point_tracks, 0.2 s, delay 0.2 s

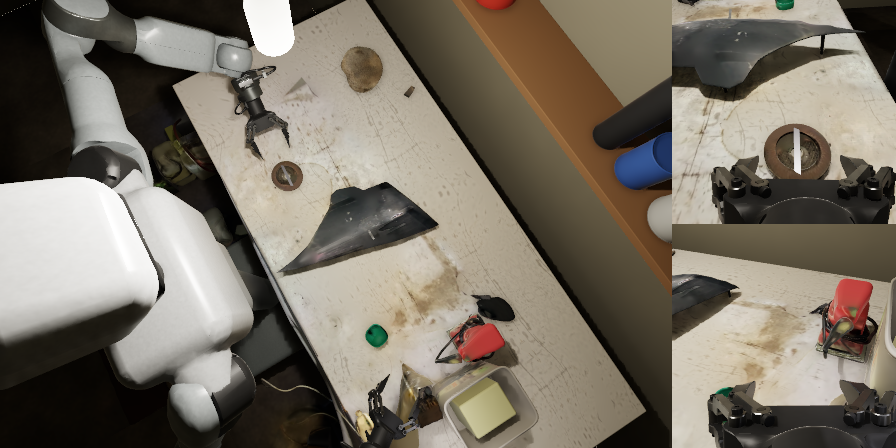R 169 413 941, 48 -50 72, 80 59 -12, 89. L -185 -222 1146, 33 79 52, -90 43 -9, 89. Camera 1160, 0 -20 -98
0: (384.4, 430.2, 0.855)
1: (385.2, 373.6, 0.948)
2: (420.6, 401.5, 0.935)
10: (258.9, 115.2, 1.083)
11: (259.5, 159.3, 1.141)
12: (292.0, 144.6, 1.151)

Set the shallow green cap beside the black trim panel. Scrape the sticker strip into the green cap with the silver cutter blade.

0: (384.9, 423.2, 0.868)
1: (383.8, 369.4, 0.967)
2: (420.7, 394.9, 0.947)
10: (258.9, 115.1, 1.083)
11: (259.4, 159.2, 1.141)
12: (291.9, 144.6, 1.151)
